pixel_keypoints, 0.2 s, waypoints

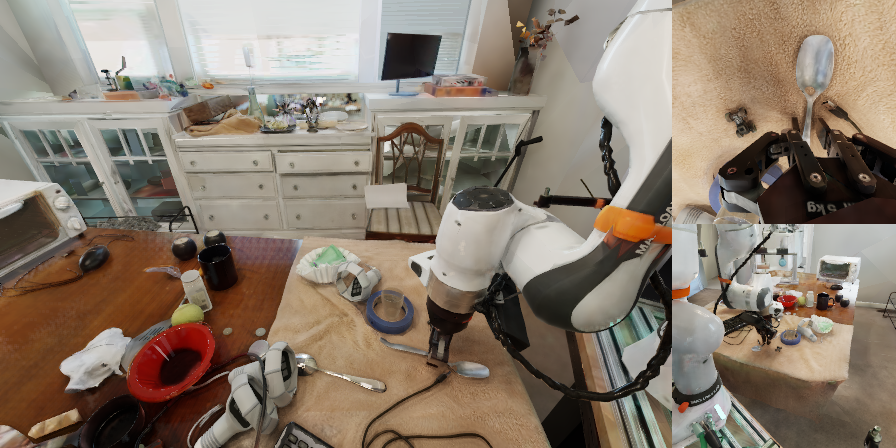R 193 257 532, 1 85 53, -38 49 -78, 28. Camera 525, -1 -85 -53

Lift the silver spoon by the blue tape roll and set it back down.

R606636503595690483594704524
